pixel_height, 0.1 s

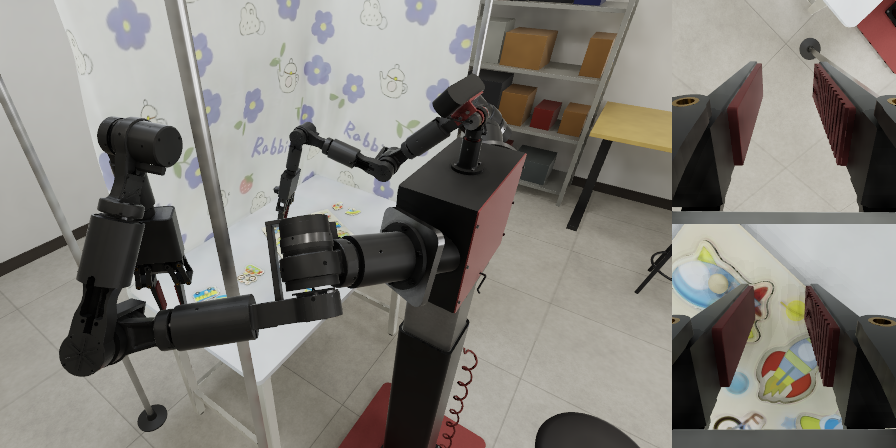R -214 891 1343, -23 97 6, 33 1 95, 31. L -328 590 581, -1 100 3, 99 1 15, 31. Camera 931, 0 56 83, 100 0 0

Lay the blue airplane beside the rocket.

R274222044503494502501 L173303341500500500501
